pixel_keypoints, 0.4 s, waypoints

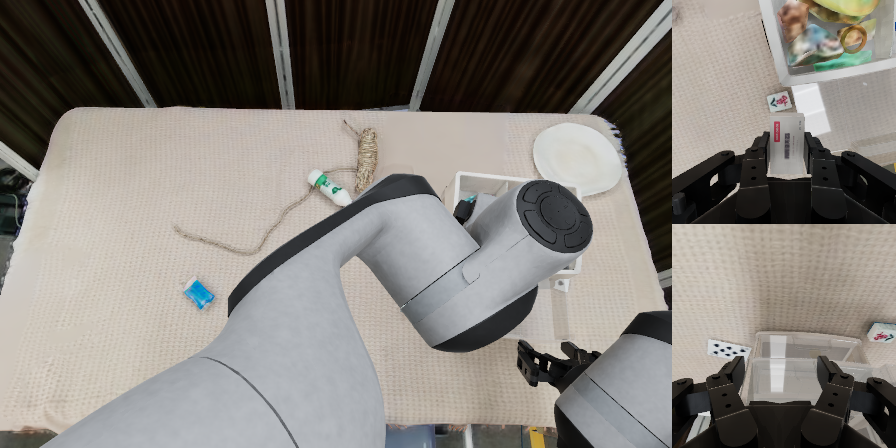R 348 205 681, -2 -20 98, -100 0 -2, 63. L 172 105 649, -3 34 94, 93 34 -9, 28. Camera 853, 2 -37 -93

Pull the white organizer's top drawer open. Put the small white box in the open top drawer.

R753747501721683500696683501 L676577499651608500638603495
